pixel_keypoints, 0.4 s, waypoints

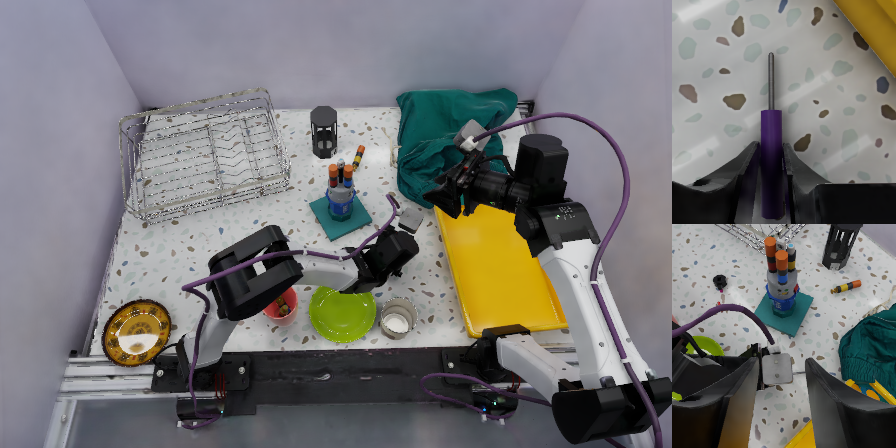R 178 -70 794, -76 -31 58, 59 -71 39, 38. L 142 69 1040, 40 -32 86, 87 42 -25, 16. Camera 961, 0 -49 -87

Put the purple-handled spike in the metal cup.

R659471500587462498605427501 L529571455547543465540536460
